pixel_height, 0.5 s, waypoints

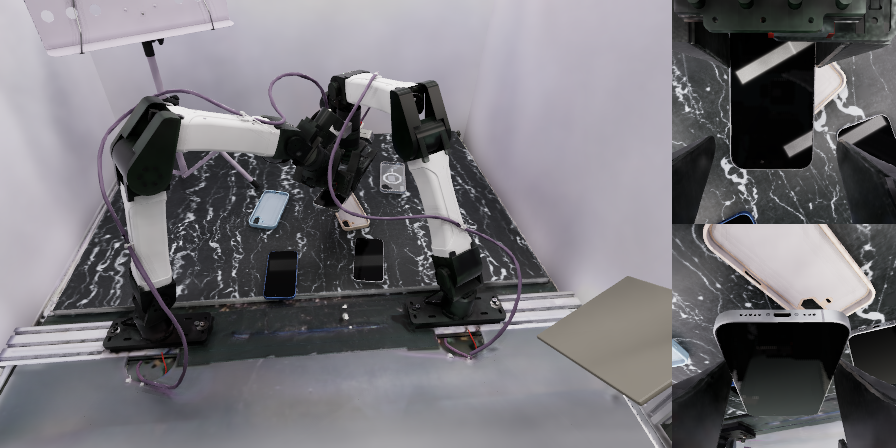R 16 617 859, 0 100 -1, 91 -1 -42, 72. L -13 579 789, 31 70 64, 90 -1 -43, 85. Camera 719, 0 66 75, 100 0 0

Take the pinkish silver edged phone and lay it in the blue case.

R342183102500500500484 L329194117503496502500
